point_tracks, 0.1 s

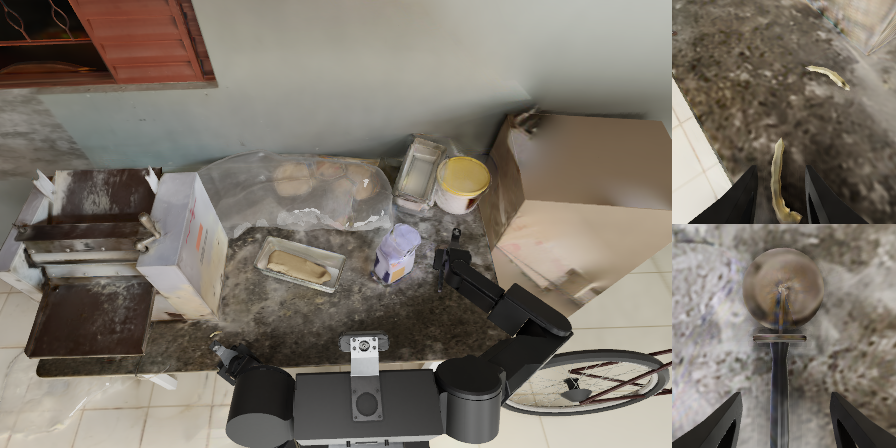R 375 136 1306, 10 21 97, 97 18 -14, 55. L -335 407 1176, -60 5 80, 54 -70 46, 29. Camera 1227, -1 -55 -83
0: (453.9, 260.1, 1.189)
1: (435.6, 262.0, 1.311)
2: (458.1, 266.5, 1.301)
10: (242.1, 367.2, 1.081)
11: (231.4, 350.8, 1.187)
12: (220.5, 364.7, 1.165)

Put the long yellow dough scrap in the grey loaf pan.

0: (453.9, 260.2, 1.189)
1: (435.6, 262.1, 1.311)
2: (458.2, 266.5, 1.301)
10: (242.4, 366.7, 1.087)
11: (232.1, 350.7, 1.195)
12: (221.1, 364.6, 1.172)
